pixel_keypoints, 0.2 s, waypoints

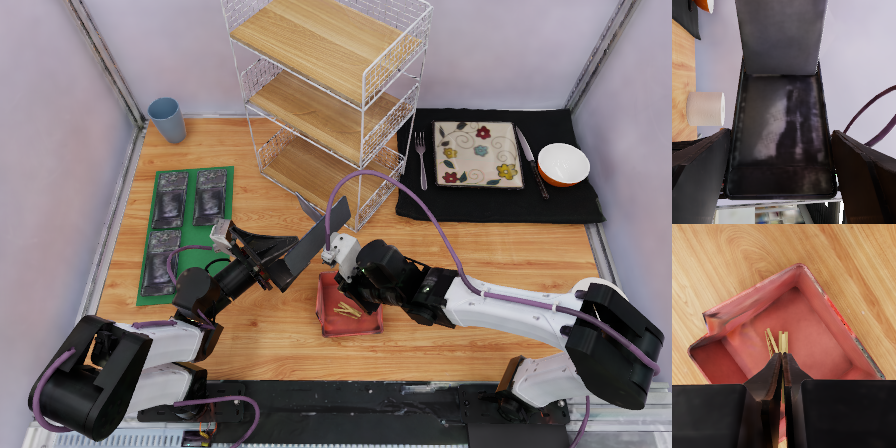R 24 133 930, -62 1 79, 52 -74 42, 2. L -72 47 861, 75 -62 23, -19 -52 -83, 75. Camera 971, -2 -51 -86

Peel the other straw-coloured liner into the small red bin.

R554615500509607501514598498 L411605511461535524462545493
